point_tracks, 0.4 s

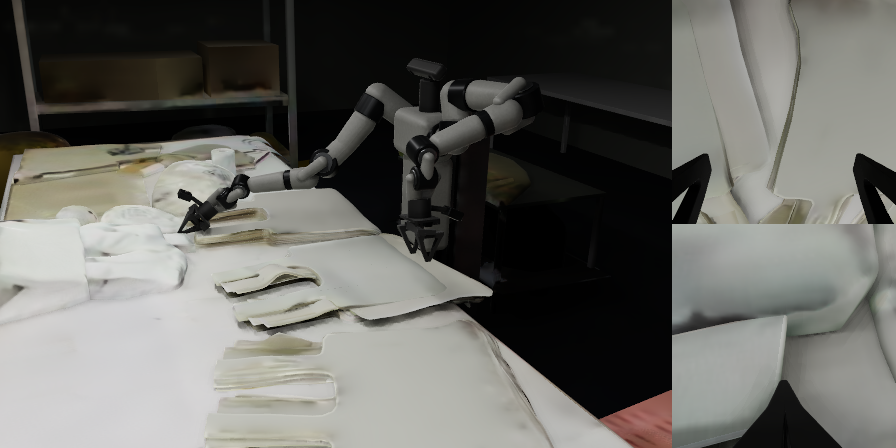R -504 25 2216, -78 63 0, -27 -34 90, 0. L 205 70 1655, 4 98 18, 28 17 -94, 89. Camera 820, 0 -94 -34
0: (209.9, 208.6, 2.216)
1: (181.5, 232.9, 2.207)
2: (181.1, 230.7, 2.225)
10: (419.3, 204.2, 1.633)
11: (429.6, 257.7, 1.604)
12: (411.6, 248.4, 1.707)

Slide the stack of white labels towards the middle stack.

0: (209.8, 208.8, 2.214)
1: (181.7, 233.5, 2.204)
2: (181.2, 231.4, 2.222)
10: (419.3, 204.2, 1.633)
11: (429.6, 257.7, 1.603)
12: (411.5, 248.4, 1.707)
